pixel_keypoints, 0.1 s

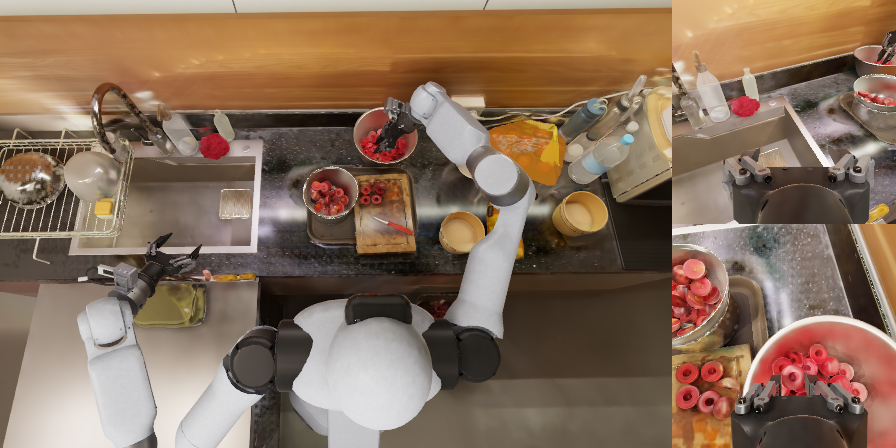R 134 -259 1281, -41 24 88, 13 -94 31, 29. L -410 43 1027, 27 -55 79, 94 34 -9, 90. Camera 1235, 0 -31 -95

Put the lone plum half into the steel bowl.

R558364504538401501541375506
